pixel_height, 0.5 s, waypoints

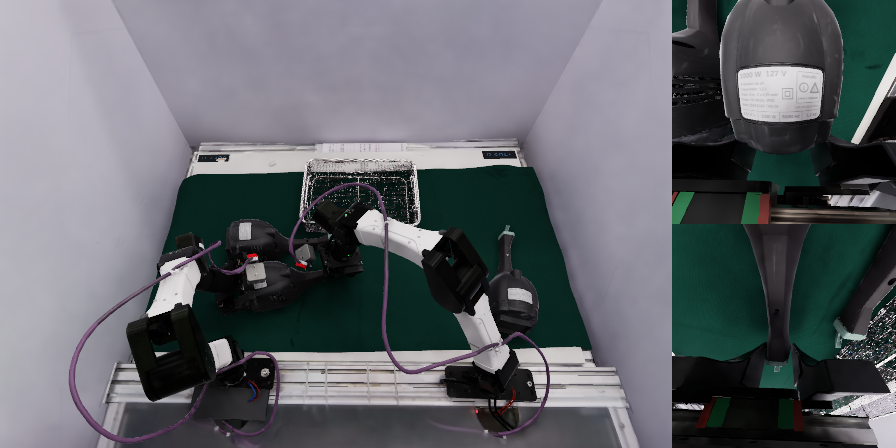R -3 921 448, -23 97 -4, -27 -2 96, 40. L -275 911 376, 56 80 20, 26 6 -96, 73. Camera 964, -3 84 54, 100 4 0

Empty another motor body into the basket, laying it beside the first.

R347268042500500500460 L244292053500499500459
